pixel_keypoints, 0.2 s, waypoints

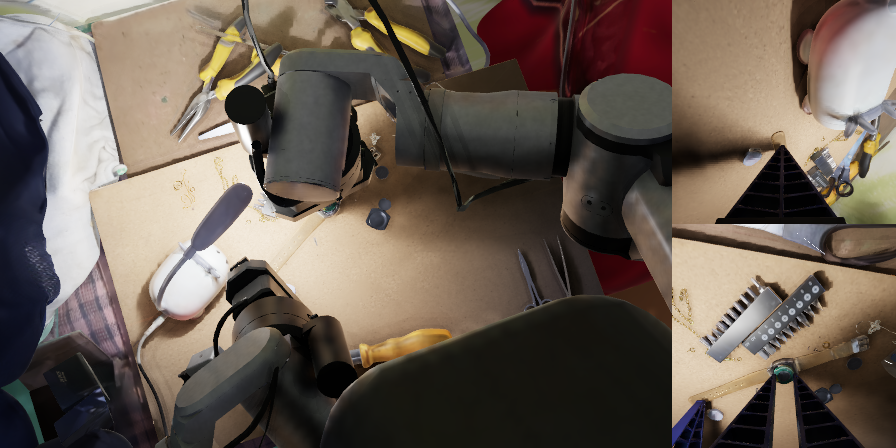R -10 -28 1026, 0 16 99, 88 -46 7, 19. L -79 60 1022, -16 -30 94, -61 -72 -33, 0. Camera 1033, 0 -15 -99

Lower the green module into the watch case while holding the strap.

R490436500479477500503458500 L443637500
